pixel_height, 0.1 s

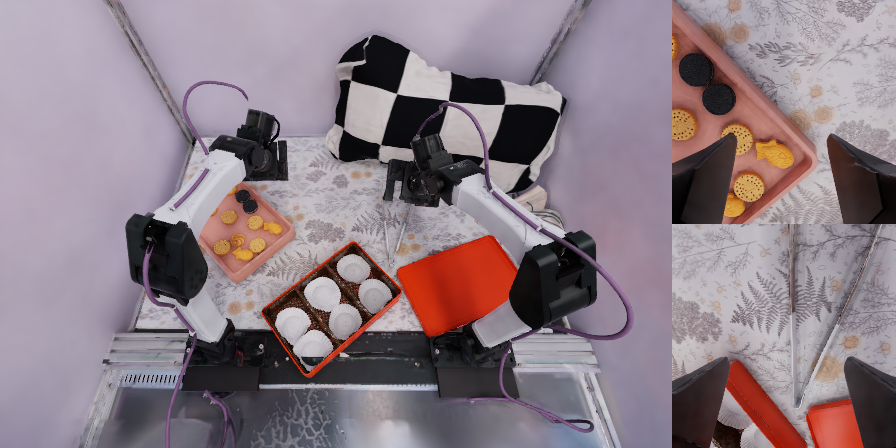R 162 692 486, -21 80 56, 97 25 0, 89. L -194 668 549, -3 79 61, 100 2 2, 66. Camera 857, -2 86 51, 100 2 0

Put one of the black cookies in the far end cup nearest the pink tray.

L254189136472506502494
